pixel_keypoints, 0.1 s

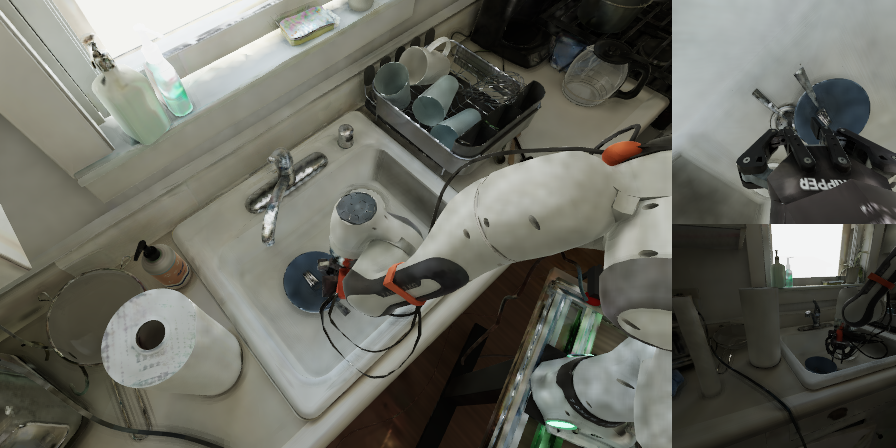R 23 134 922, -3 47 88, -100 1 -4, 39. Camera 806, -1 -47 -88

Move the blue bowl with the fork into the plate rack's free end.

R509551502515578501496577502
